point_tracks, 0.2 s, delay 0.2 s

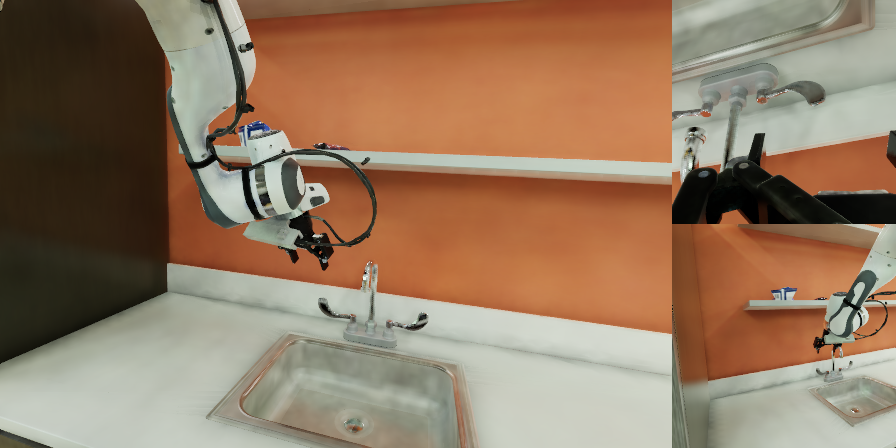R -63 102 827, 22 80 56, -85 -12 51, 88. Camera 454, 5 -99 -15
0: (297.0, 226.8, 0.760)
1: (328.7, 269.1, 0.800)
2: (293.8, 261.0, 0.855)

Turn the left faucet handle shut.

0: (297.6, 227.3, 0.764)
1: (329.2, 269.3, 0.804)
2: (294.3, 261.2, 0.859)
